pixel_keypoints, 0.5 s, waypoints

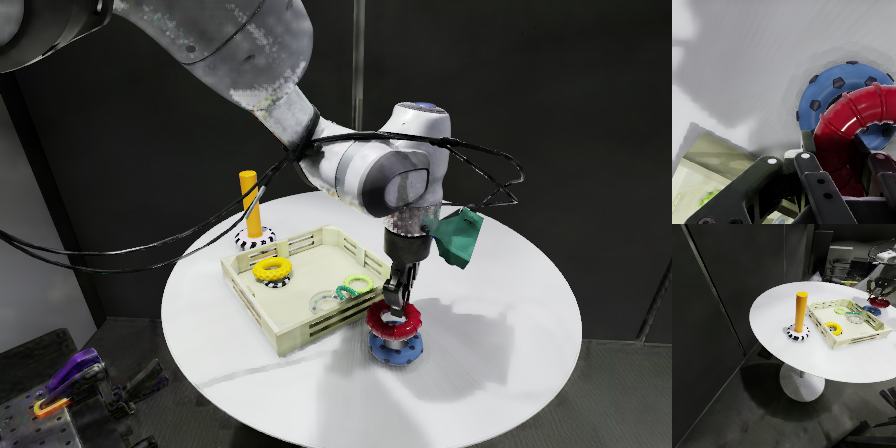R 114 143 683, 0 87 50, -46 44 -77, 29. Camera 531, 0 -88 -48

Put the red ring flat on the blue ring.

R572554528567629510564641543
